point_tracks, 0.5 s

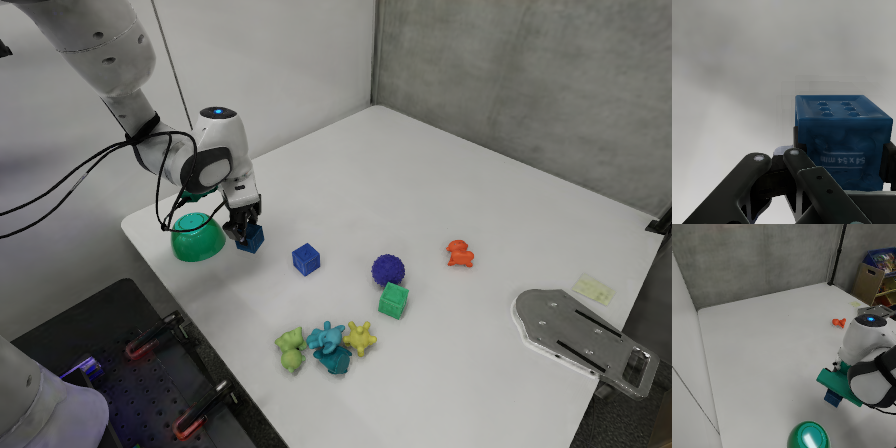R -228 29 899, -1 71 70, 35 -65 67, 48. Camera 723, 0 -73 -68
0: (240.2, 200.2, 0.815)
1: (241.7, 244.3, 0.876)
2: (255.2, 226.7, 0.922)

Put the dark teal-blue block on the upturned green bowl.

0: (175.5, 164.4, 0.809)
1: (188.1, 207.3, 0.880)
2: (192.0, 200.6, 0.900)
